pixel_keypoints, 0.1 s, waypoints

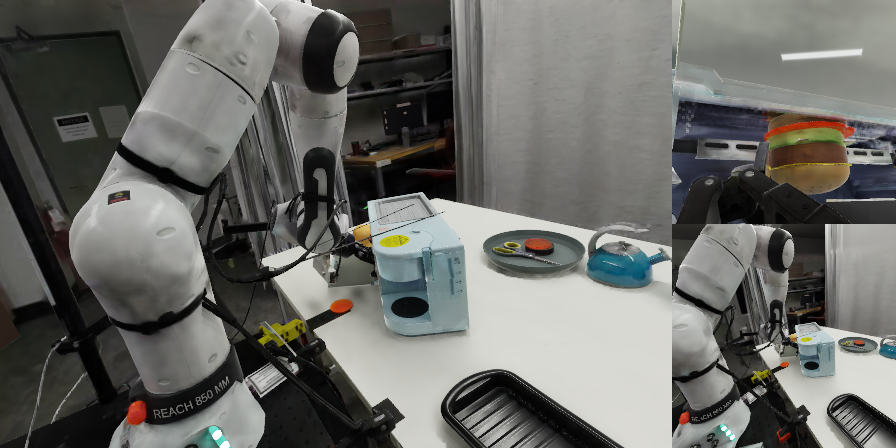R 130 100 973, 84 33 44, -37 -24 90, 88. Camera 492, -18 -93 -32

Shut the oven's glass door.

R507532486549559486534542480
